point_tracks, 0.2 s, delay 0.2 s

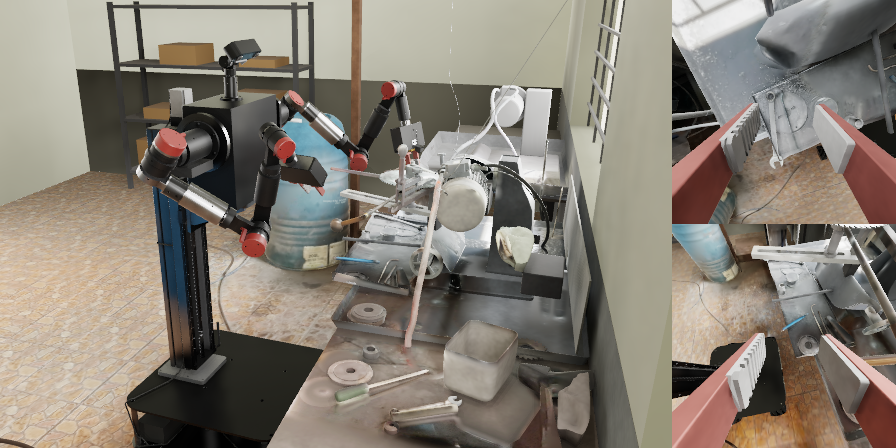R -63 -99 1834, 37 46 81, 85 18 -49, 41. L 284 -204 2293, 21 96 17, -63 27 -73, 43. Camera 853, 0 -94 -34
0: (297.2, 168.2, 1.737)
1: (305.7, 188.4, 1.849)
2: (323.3, 191.5, 1.819)
10: (407.6, 135.7, 2.273)
11: (409.0, 169.9, 2.271)
12: (418.4, 166.4, 2.316)

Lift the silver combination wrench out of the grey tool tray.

0: (297.2, 168.2, 1.737)
1: (305.6, 188.3, 1.849)
2: (323.4, 191.6, 1.819)
10: (405.8, 147.3, 2.301)
11: (407.1, 181.0, 2.297)
12: (416.1, 177.8, 2.342)
